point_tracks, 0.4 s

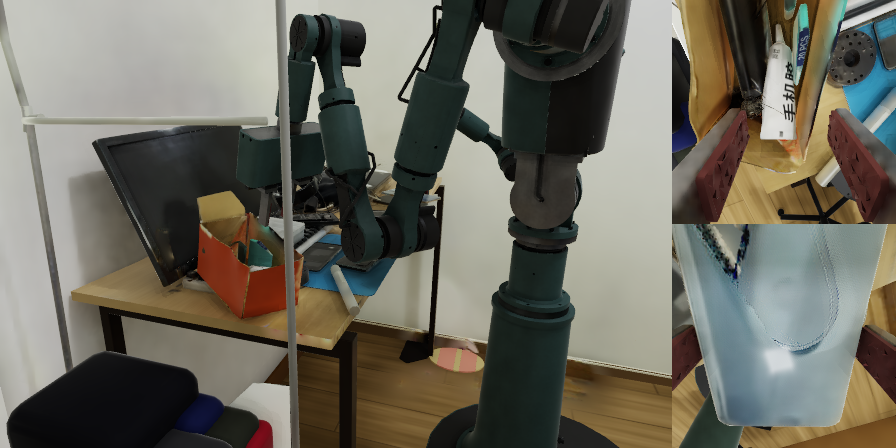R 236 -88 1382, 0 95 30, 70 -21 68, 77. L -98 -16 774, -19 87 46, 66 -23 71, 38. Camera 381, 0 -95 -30
0: (419.7, 152.4, 1.347)
1: (407.4, 196.5, 1.349)
2: (426.9, 191.0, 1.415)
10: (286.5, 144.4, 0.719)
11: (288.8, 210.3, 0.795)
12: (261.7, 217.9, 0.753)

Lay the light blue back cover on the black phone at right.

0: (417.4, 158.9, 1.380)
1: (406.1, 201.5, 1.388)
2: (424.0, 196.5, 1.445)
10: (286.4, 144.3, 0.719)
11: (288.6, 210.2, 0.794)
12: (261.8, 217.8, 0.753)
